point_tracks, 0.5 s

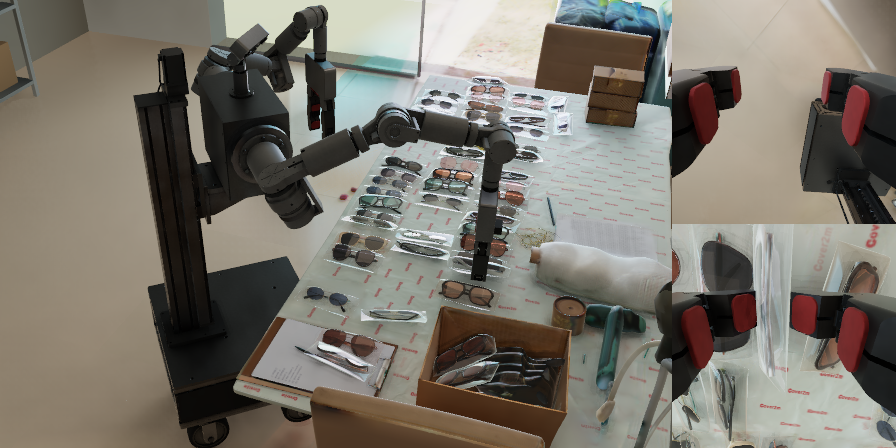R 399 143 2096, 0 82 57, -22 55 -80, 9. L -55 -334 2757, 0 83 56, 37 53 -77, 106. Base. Head -40 40. Camera 1324, 0 -83 -56
0: (482.8, 240.2, 2.028)
1: (478.3, 271.7, 2.108)
2: (477.7, 278.0, 2.084)
10: (320.7, 103.8, 2.689)
11: (327.1, 141.1, 2.709)
12: (315.1, 126.3, 2.805)
base: (0.000, 0.000, 0.000)
head: (-0.699, 0.698)

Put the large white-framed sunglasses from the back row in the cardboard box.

0: (482.2, 218.4, 1.985)
1: (481.3, 253.9, 2.056)
2: (480.7, 258.0, 2.039)
10: (320.8, 103.9, 2.689)
11: (327.2, 141.2, 2.709)
12: (315.2, 126.4, 2.805)
base: (0.000, 0.000, -0.001)
head: (-0.696, 0.697)
